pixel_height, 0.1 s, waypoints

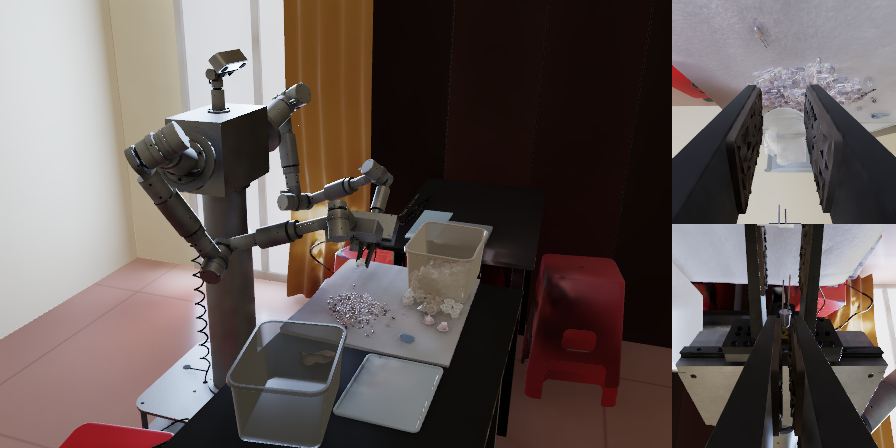R 83 705 1784, 27 61 74, -94 0 34, 2. L 81 768 1777, -27 65 -71, 94 0 -35, 20. Camera 843, 0 34 94, 100 0 0

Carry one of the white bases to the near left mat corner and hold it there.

R364244129500500500498 L363262074500500500495
